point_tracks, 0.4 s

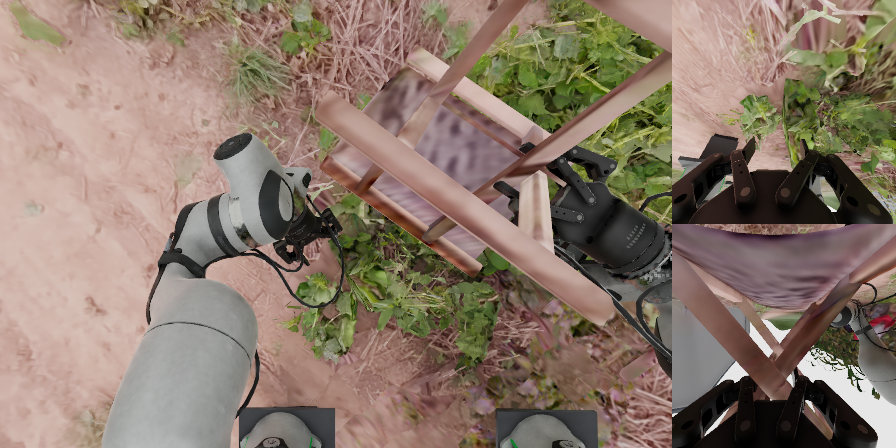R 222 -69 473, -82 -57 3, -57 82 0, 53. L -32 64 860, 37 53 77, 84 -54 -3, 76. Camera 1055, -3 -3 -100
0: (597.9, 223.9, 0.469)
1: (533.0, 144.1, 0.473)
2: (499.0, 192.7, 0.473)
10: (298.1, 224.6, 0.768)
11: (339.6, 241.2, 0.858)
12: (303.8, 264.1, 0.861)

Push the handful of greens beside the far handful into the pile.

0: (597.8, 223.9, 0.469)
1: (523.7, 157.3, 0.473)
2: (508.2, 179.4, 0.473)
10: (298.5, 219.5, 0.776)
11: (336.5, 241.8, 0.867)
12: (298.3, 259.6, 0.868)
